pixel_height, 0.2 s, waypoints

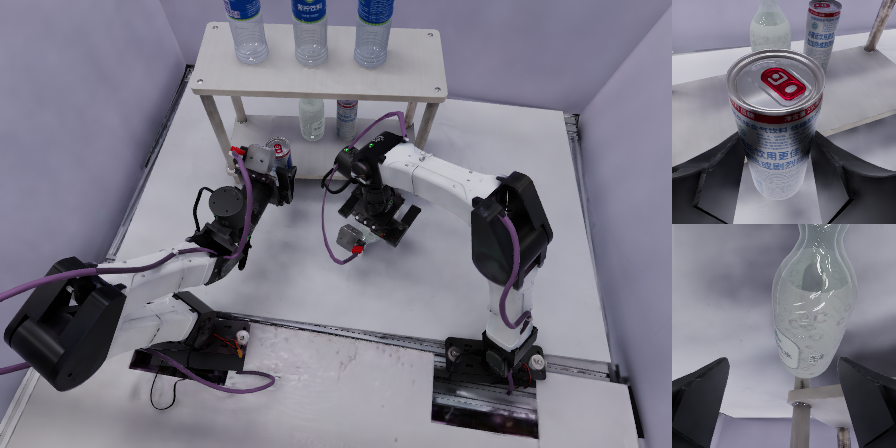R 133 753 417, 16 99 0, -79 13 60, 87. L -104 654 472, 36 0 93, 93 -2 -36, 49. Camera 828, 2 89 46, 100 -2 0

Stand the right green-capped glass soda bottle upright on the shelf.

R377207090502497513501 L281166174500500500474
